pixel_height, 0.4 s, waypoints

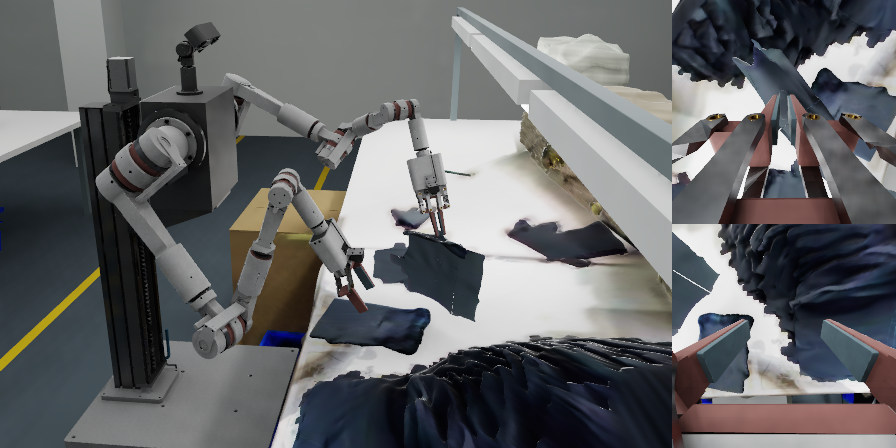R 68 653 1314, 52 85 3, -22 17 -96, 77. L 263 602 1604, 21 91 -36, -98 18 -11, 9. Camera 872, 0 34 94, 100 0 0

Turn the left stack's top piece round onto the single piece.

R367299219500500500501 L436236261512545479491
